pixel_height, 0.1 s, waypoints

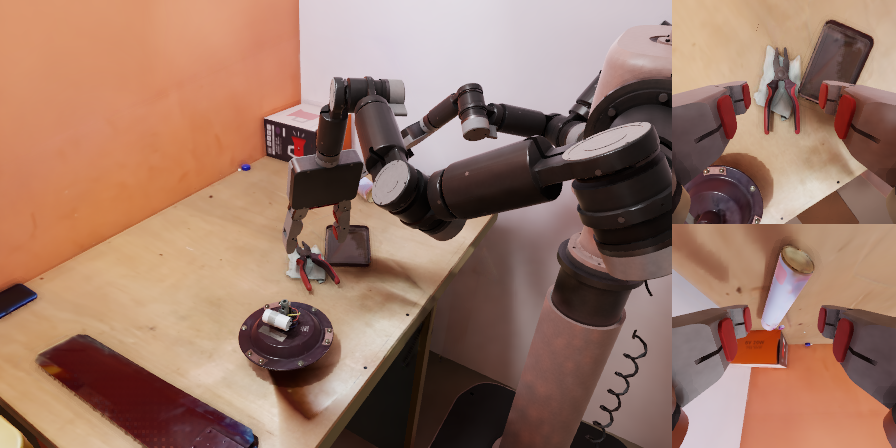R 106 660 1346, -51 72 48, -68 0 -73, 105. L -40 664 970, -11 94 31, 94 1 33, 106. Camera 752, 1 54 84, 100 -1 0

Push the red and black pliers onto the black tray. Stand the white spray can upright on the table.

R369170090500500499499 L315241087501500501500
